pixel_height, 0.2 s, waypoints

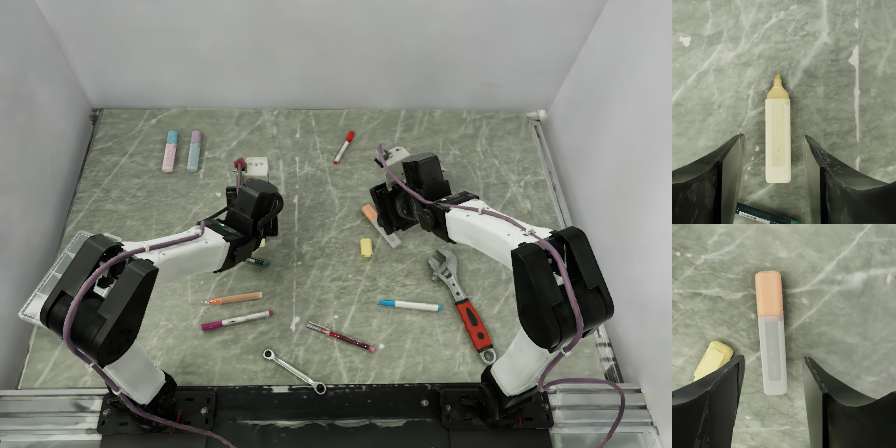R 138 877 562, -36 72 59, 85 0 53, 44. L -143 880 556, -4 59 81, 100 1 4, 43. Camera 950, 2 85 52, 100 -3 0

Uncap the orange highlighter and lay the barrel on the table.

R389219059500492500499 L256215071501499499501
